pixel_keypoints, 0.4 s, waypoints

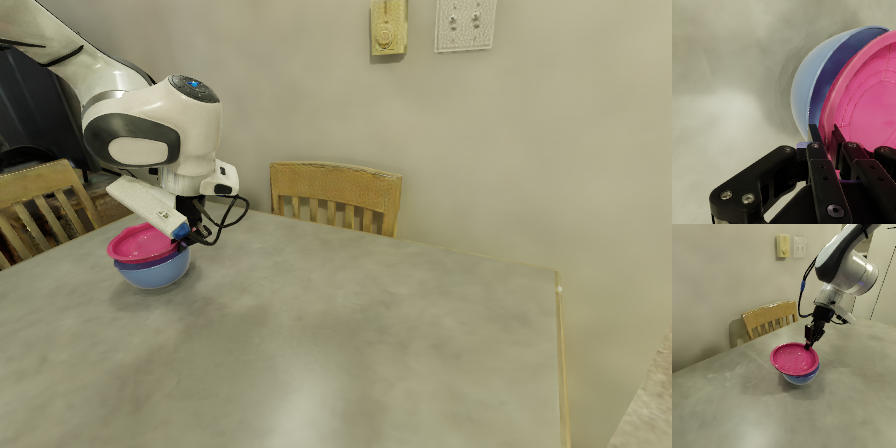R -326 41 686, -37 69 63, -81 -57 14, 12. Camera 424, -8 -89 -46

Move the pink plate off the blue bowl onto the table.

R341444467340517469332508467
